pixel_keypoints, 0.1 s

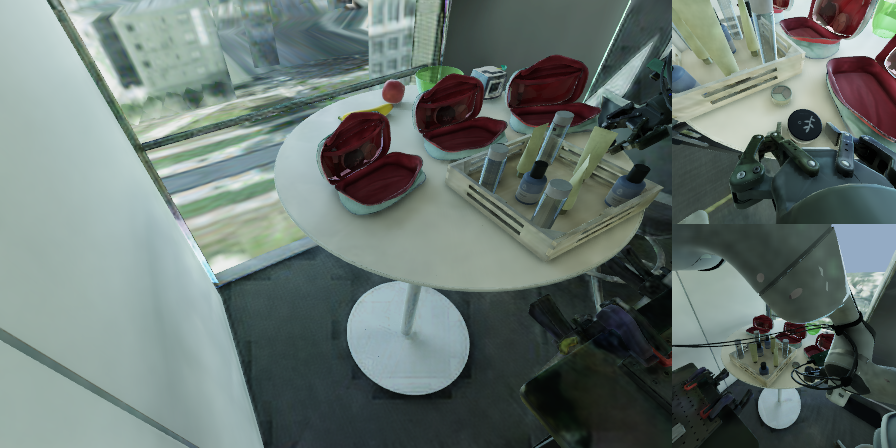R 689 -208 832, -69 49 54, 7 -69 72, 78. Camera 500, -8 -71 -70

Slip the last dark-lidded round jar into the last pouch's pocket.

R822333496771389515759371479
